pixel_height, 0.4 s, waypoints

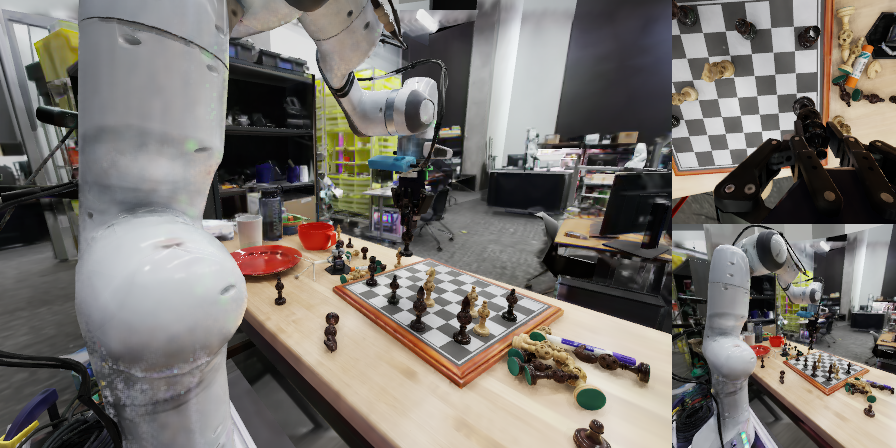R 191 185 727, -3 100 0, -47 -2 88, 27. Camera 361, 0 25 97, 100 1 0

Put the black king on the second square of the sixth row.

R421233146499498497473
